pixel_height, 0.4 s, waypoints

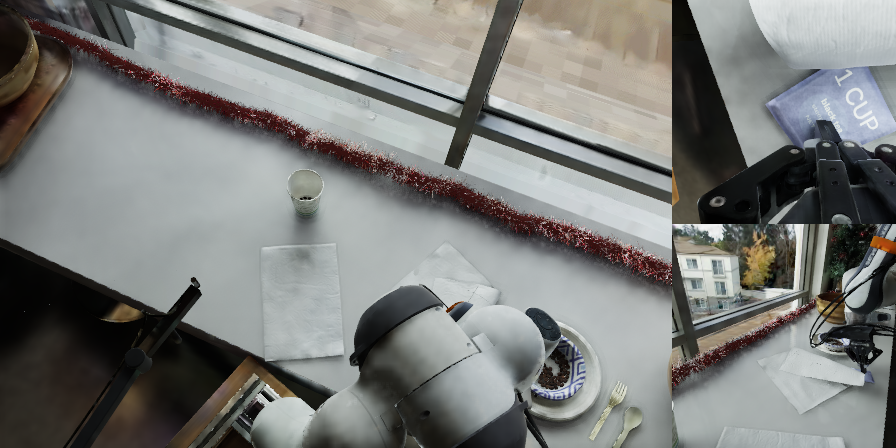R 294 1252 196, -21 94 -25, 61 33 72, 0. Camera 1270, 1 89 45, 100 -1 0

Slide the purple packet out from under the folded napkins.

R474412015500500500501
